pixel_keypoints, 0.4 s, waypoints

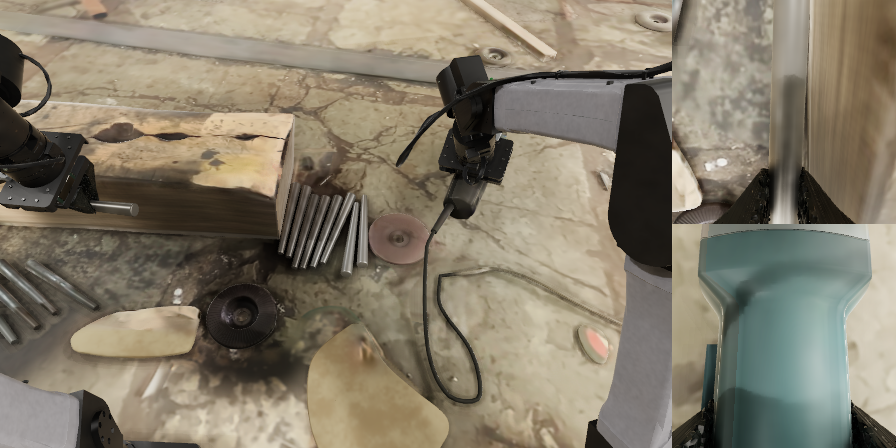R 251 -98 712, 33 17 93, 88 30 -37, 56. L -341 -29 541, 4 43 90, 12 -90 42, 15. Camera 565, 0 -60 -80

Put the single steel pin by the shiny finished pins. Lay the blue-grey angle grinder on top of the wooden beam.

R647338432635358433656368456 L197363475265439474259458486
